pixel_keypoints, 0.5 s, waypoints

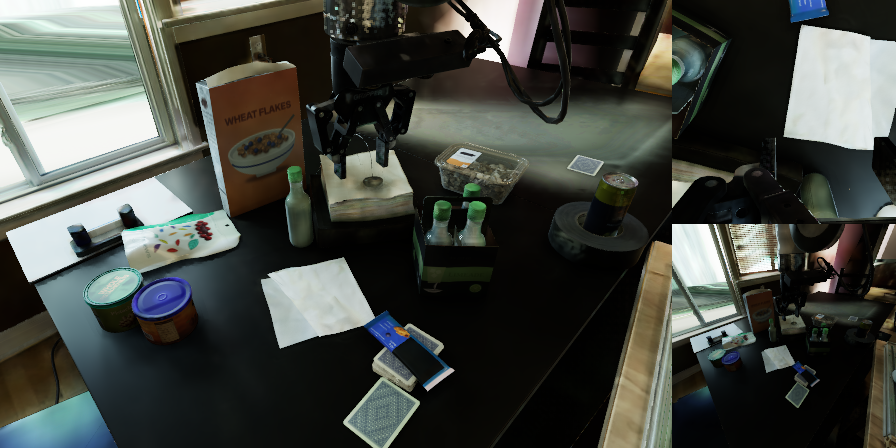R 34 -79 574, 2 79 61, -89 29 -35, 61. Camera 534, -3 -80 -59

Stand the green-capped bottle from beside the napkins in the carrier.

R474262655502373627456389639
